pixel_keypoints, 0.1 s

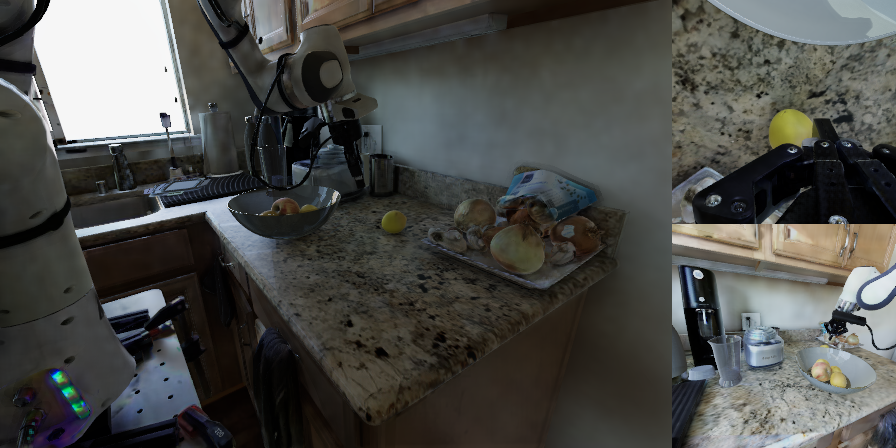R 61 -103 815, 28 82 50, 2 -52 85, 0. Camera 342, -4 -93 -36

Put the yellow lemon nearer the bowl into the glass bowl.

R517376501530450481528435523
